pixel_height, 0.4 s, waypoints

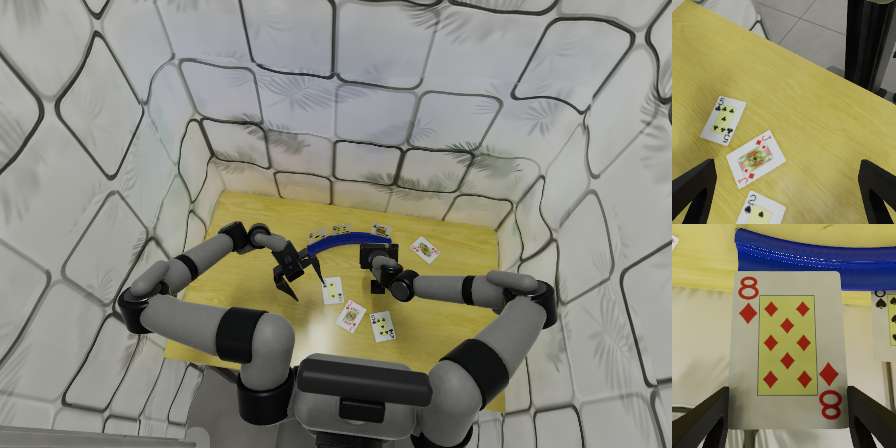R 153 1052 524, 10 65 76, -100 8 6, 62. L -47 979 363, 52 60 -60, -84 23 -50, 77. Camera 1210, 2 87 50, 100 -3 0

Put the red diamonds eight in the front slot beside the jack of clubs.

R375245112500525498495 L308289228499500501501
